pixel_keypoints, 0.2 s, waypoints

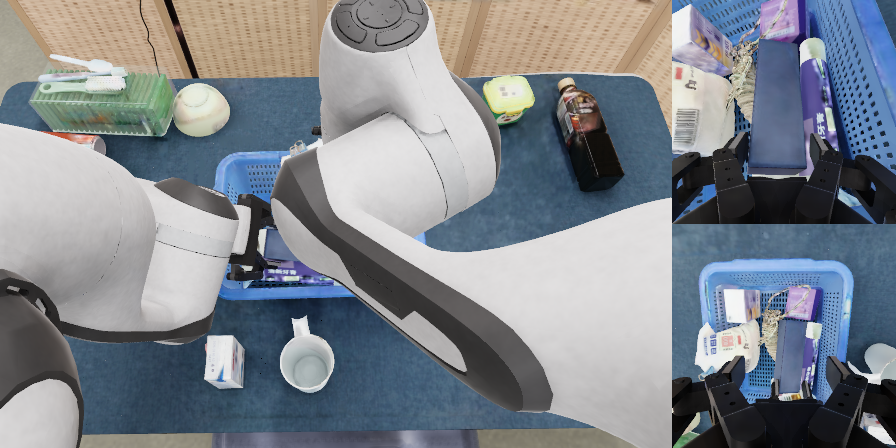R 28 -43 656, -1 31 95, 4 95 -31, 71. L -104 34 831, 52 17 84, -12 98 -13, 56. Camera 846, 0 -43 -90

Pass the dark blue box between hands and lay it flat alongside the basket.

R526391500519404501523502499 L393511515441542516443513510
